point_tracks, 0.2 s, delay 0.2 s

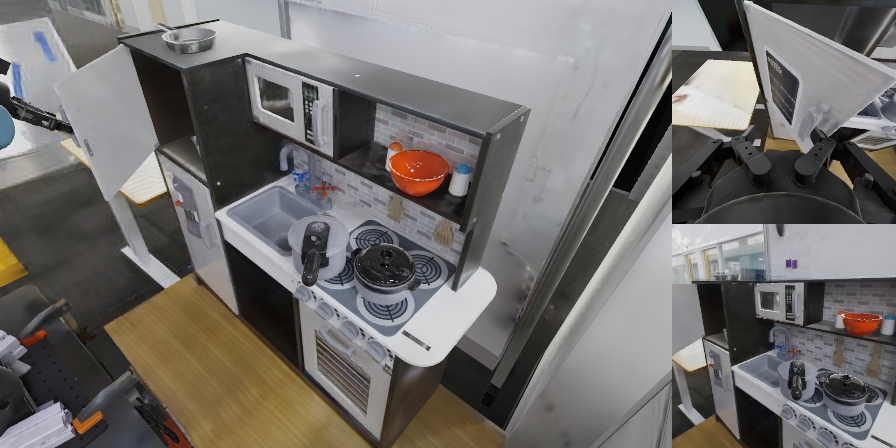R -592 -216 840, 44 15 88, 80 39 -46, 85. Camera 628, 0 -77 -64
0: (-7.1, 99.6, 0.734)
1: (49.7, 117.2, 0.864)
2: (72.7, 130.2, 0.816)

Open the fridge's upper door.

0: (-19.0, 96.2, 0.744)
1: (42.6, 113.8, 0.873)
2: (60.5, 128.3, 0.819)
